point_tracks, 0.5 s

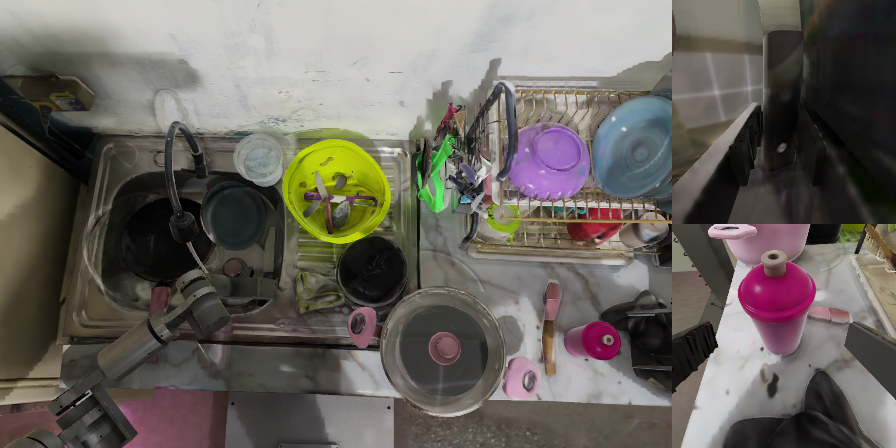R 607 233 1071, -81 13 58, 6 -95 29, 96. L -184 171 1333, 35 19 92, 93 -4 -35, 25. Camera 1362, 0 -26 -96
0: (709.2, 339.2, 1.002)
1: (640.3, 369.2, 1.054)
2: (634.1, 310.6, 1.088)
10: (237.8, 288.7, 1.223)
11: (270.8, 292.3, 1.325)
12: (254.9, 292.2, 1.341)

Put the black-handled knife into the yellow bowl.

0: (709.3, 339.3, 1.002)
1: (640.3, 369.2, 1.054)
2: (634.2, 310.6, 1.089)
10: (236.2, 287.6, 1.212)
11: (265.0, 291.6, 1.318)
12: (257.9, 291.6, 1.325)
